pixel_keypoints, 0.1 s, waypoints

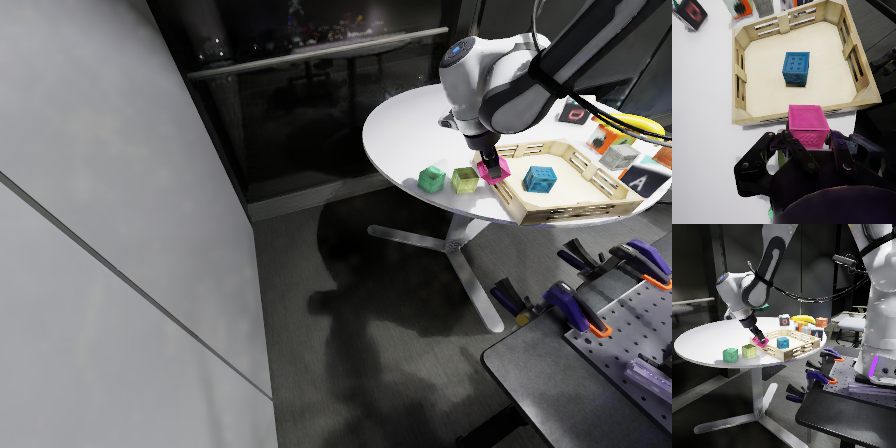R 428 -151 729, 59 48 65, -7 83 -55, 51. Camera 543, -8 -69 -72

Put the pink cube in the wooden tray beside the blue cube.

R671319384672373391677385418
